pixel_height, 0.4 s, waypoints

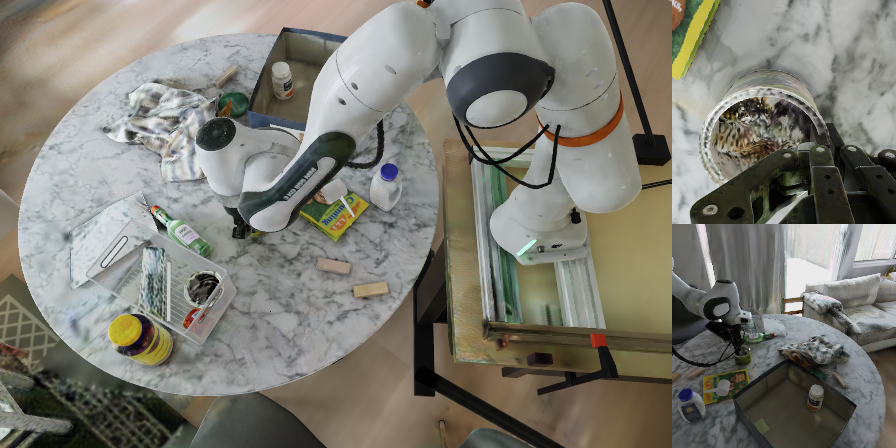R -193 942 461, 1 100 -1, -13 -1 -99, 5. Camera 992, 0 89 45, 100 0 0

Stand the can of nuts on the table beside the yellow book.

R245228049502502501495
